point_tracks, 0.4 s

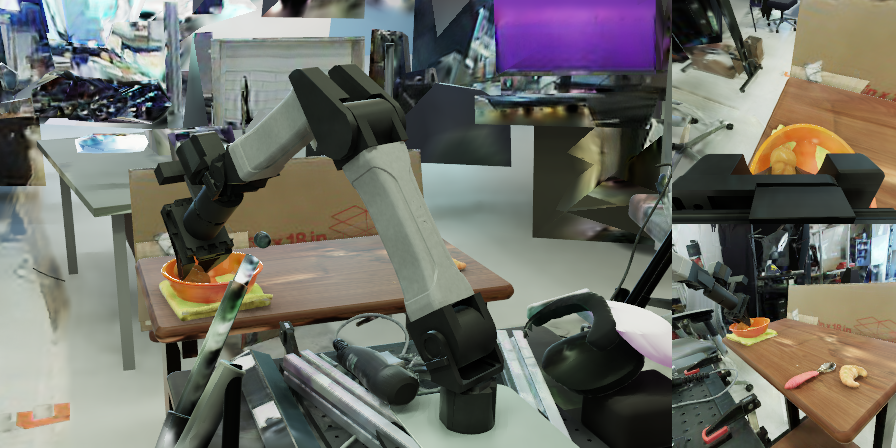R -230 80 1332, -46 47 76, 79 -17 59, 30. Camera 501, 0 -96 -28
0: (218.5, 240.2, 1.242)
1: (177.7, 277.6, 1.318)
2: (205.9, 271.2, 1.347)

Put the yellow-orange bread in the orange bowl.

0: (219.4, 248.4, 1.244)
1: (175.4, 287.1, 1.317)
2: (214.3, 278.6, 1.355)
